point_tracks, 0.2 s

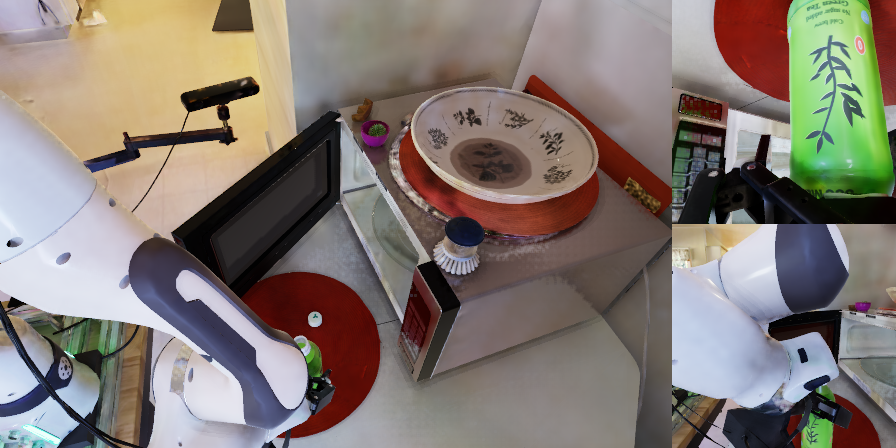R -53 246 754, 36 -8 93, -88 -36 31, 88. Camera 851, 0 -67 -74
0: (272.7, 391.4, 0.643)
1: (332.8, 375.7, 0.737)
2: (281.0, 348.0, 0.771)

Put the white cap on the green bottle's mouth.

0: (271.4, 392.1, 0.639)
1: (332.0, 376.5, 0.734)
2: (279.9, 348.7, 0.768)
